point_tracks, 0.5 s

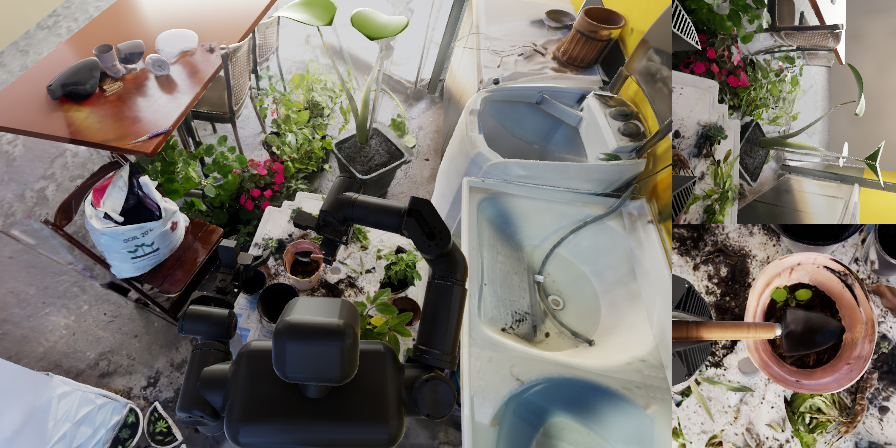R -18 115 1211, -8 55 83, 39 -75 53, 16. L -262 44 1173, 16 -61 78, 98 16 -8, 94. Camera 1257, 3 -57 -82
0: (333.1, 240.6, 1.111)
1: (328.3, 263.7, 1.201)
2: (332.7, 254.9, 1.220)
10: (239.6, 264.2, 1.080)
11: (270.9, 240.8, 1.169)
12: (236.0, 235.0, 1.178)

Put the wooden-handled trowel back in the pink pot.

0: (327.2, 239.9, 1.142)
1: (327.9, 261.8, 1.234)
2: (330.0, 256.9, 1.245)
